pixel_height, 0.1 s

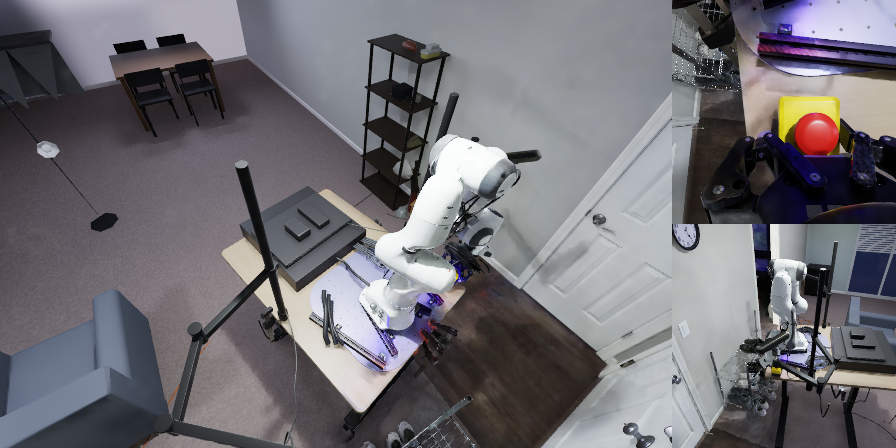R 484 1095 699, -29 93 -22, -61 0 79, 69. Camera 1141, 0 73 68, 100 0 0

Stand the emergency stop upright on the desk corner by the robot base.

R449277054501500500518
